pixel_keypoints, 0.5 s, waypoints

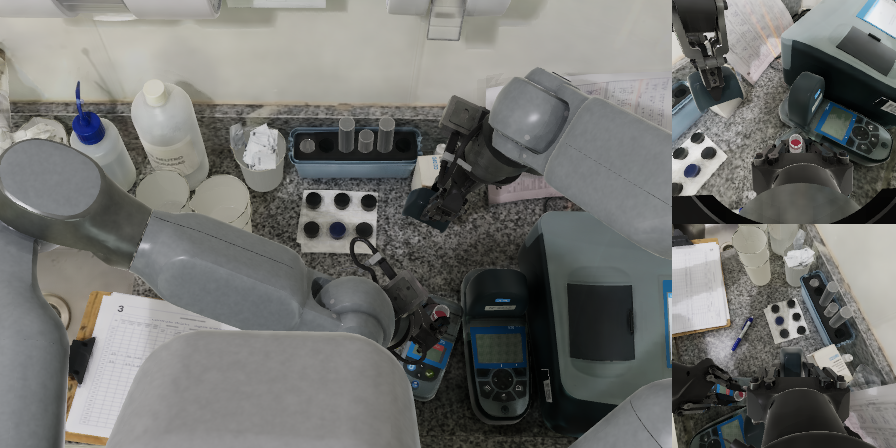R 130 -27 1145, -28 29 92, 35 -86 38, 39. L 149 127 1170, 48 3 88, 56 76 -33, 24. Camera 1183, 0 -40 -92

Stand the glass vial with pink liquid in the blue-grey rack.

R628427500587493502598449498 L572635485613642488598613485
